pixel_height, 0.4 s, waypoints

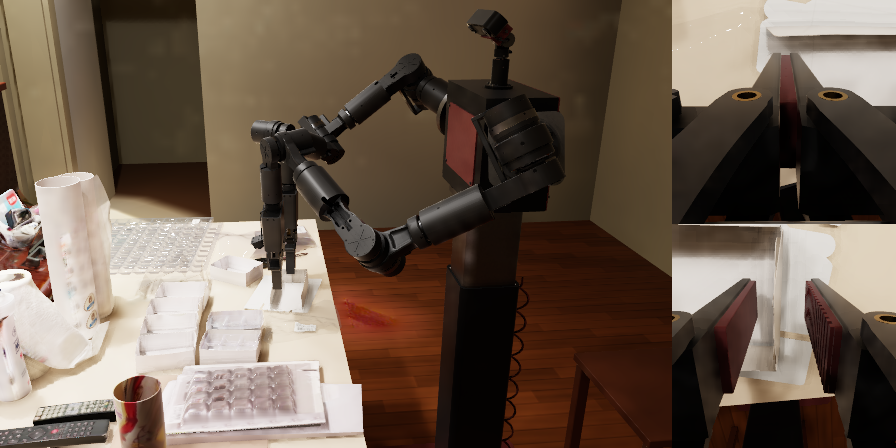R -122 692 1563, 0 100 0, 1 0 100, 27. L -144 667 1403, 0 98 21, 1 -21 98, 0. Camera 745, 0 34 94, 100 0 0

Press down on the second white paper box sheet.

R291270041500500500501 L277283078
